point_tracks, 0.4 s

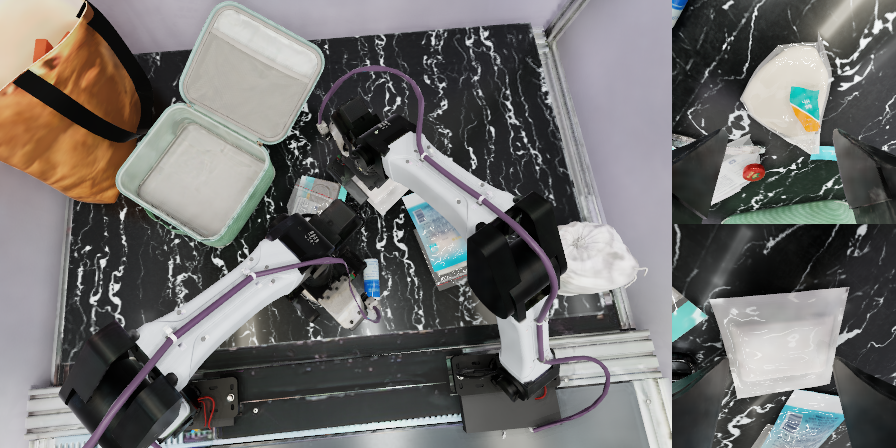R 87 -97 784, -2 -3 100, 71 -70 -1, 86. L -40 94 711, 17 41 90, -70 69 -18, 87. Camera 768, 0 -23 -97
0: (384.6, 172.7, 0.664)
1: (358.7, 196.4, 0.784)
2: (393.8, 161.8, 0.783)
10: (299.2, 251.1, 0.603)
11: (295.8, 292.0, 0.701)
12: (334.6, 252.9, 0.720)

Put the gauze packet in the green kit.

0: (383.2, 177.8, 0.691)
1: (359.0, 201.4, 0.811)
2: (393.1, 167.6, 0.811)
10: (299.1, 251.0, 0.603)
11: (295.7, 292.0, 0.701)
12: (334.6, 252.8, 0.720)
